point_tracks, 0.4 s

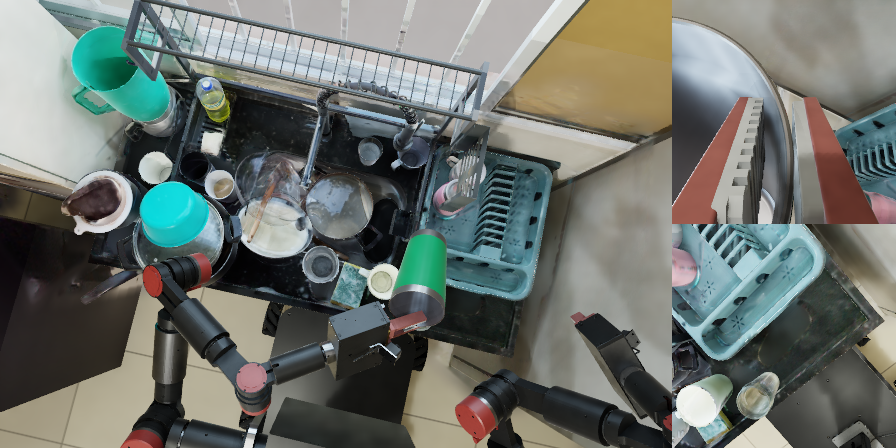R 461 203 910, 8 -19 98, 55 83 11, 70. L 139 166 861, 92 -26 29, -4 67 74, 8. Camera 1422, 0 -12 -99
0: (620.3, 365.8, 0.793)
1: (576.6, 315.3, 0.905)
2: (601.0, 354.9, 0.915)
10: (353.2, 343.2, 0.826)
11: (415.4, 324.6, 0.871)
12: (418.0, 316.0, 0.850)

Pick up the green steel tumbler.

10: (354.4, 348.2, 0.823)
11: (416.5, 326.9, 0.866)
12: (418.4, 320.9, 0.851)
